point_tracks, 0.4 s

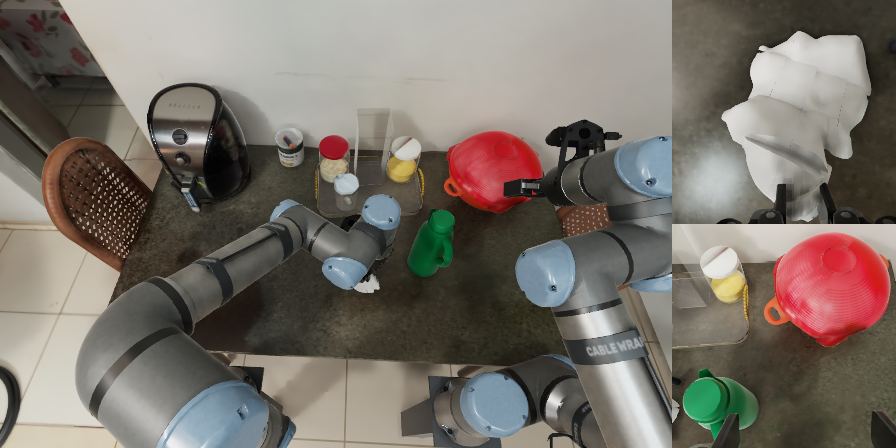R 400 -63 750, 2 3 100, 100 4 -2, 88. L 90 135 977, 0 52 86, 75 -57 34, 25. Camera 1035, 0 -52 -85
0: (565.5, 185.6, 0.631)
1: (503.6, 192.3, 0.752)
2: (556.3, 194.2, 0.749)
10: (373.3, 254.3, 0.875)
11: (375.3, 269.2, 0.985)
12: (363.4, 279.5, 0.970)

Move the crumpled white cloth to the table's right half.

10: (400.7, 294.2, 0.817)
11: (397.2, 309.7, 0.921)
12: (389.9, 312.3, 0.917)
